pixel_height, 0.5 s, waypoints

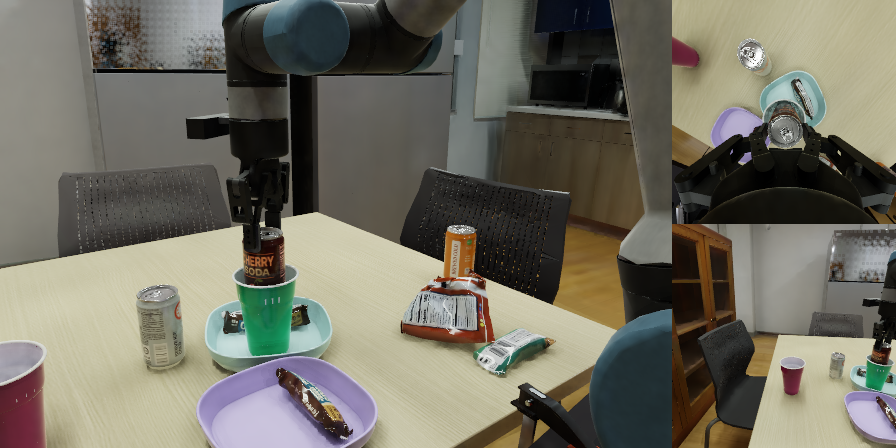R -99 207 652, 0 100 0, 32 0 95, 54. Camera 389, 0 28 96, 100 0 0

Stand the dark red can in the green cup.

R265258147500500500518
